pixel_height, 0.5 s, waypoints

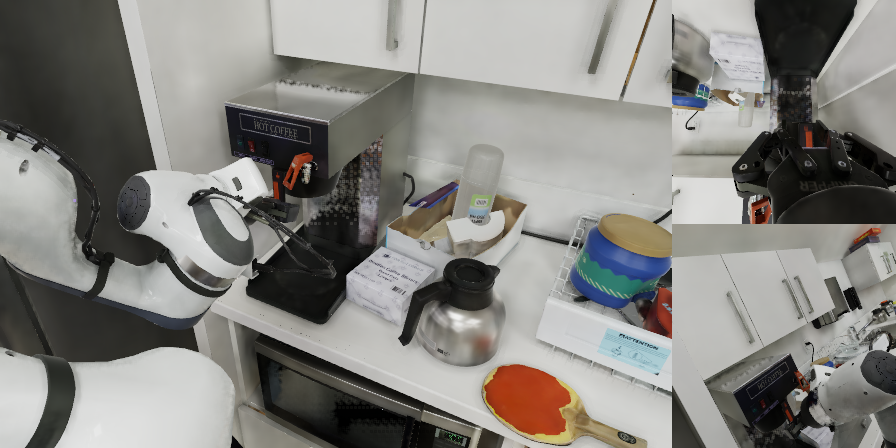R -103 439 749, 44 47 77, -87 0 50, 54. Camera 703, 0 54 84, 100 0 0

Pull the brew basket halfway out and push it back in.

R281200271504497497501
